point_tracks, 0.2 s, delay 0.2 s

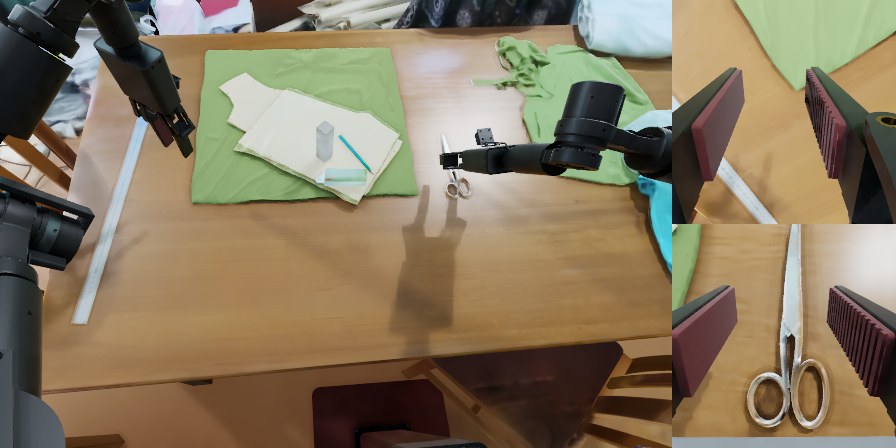R 266 -145 862, -13 -17 98, 98 -14 11, 55. L -303 -152 746, -5 43 90, 87 46 -17, 38. Camera 755, 4 -44 -90
0: (484.2, 158.3, 0.745)
1: (440.6, 159.9, 0.858)
2: (473.0, 155.9, 0.866)
10: (153.4, 98.4, 0.638)
11: (188.9, 150.5, 0.741)
12: (164.4, 137.4, 0.751)

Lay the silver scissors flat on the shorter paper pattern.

0: (482.4, 163.1, 0.765)
1: (443.3, 163.2, 0.879)
2: (469.5, 160.4, 0.885)
10: (153.5, 98.3, 0.638)
11: (189.4, 150.7, 0.740)
12: (164.1, 137.1, 0.751)
